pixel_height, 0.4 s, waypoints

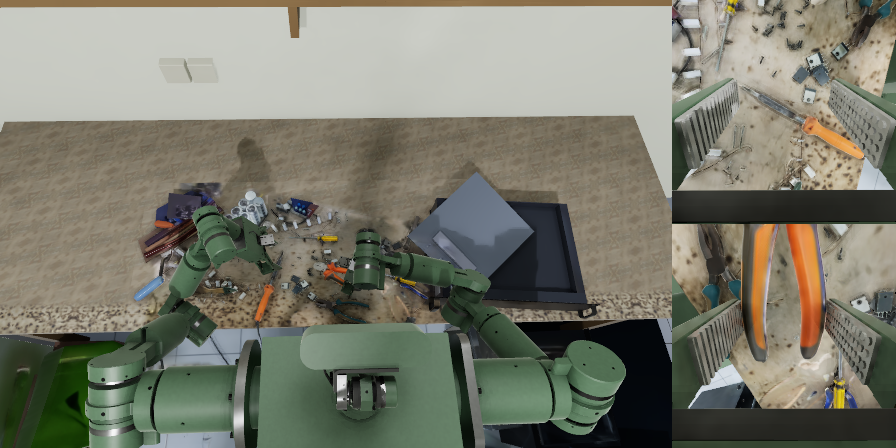R 71 1175 325, -5 100 2, 39 0 92, 61. L -156 1115 376, 31 95 6, 23 -1 -97, 69. Camera 1283, 2 92 40, 100 -2 0

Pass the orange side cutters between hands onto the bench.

R352279107500500500460 L308259158500560499492
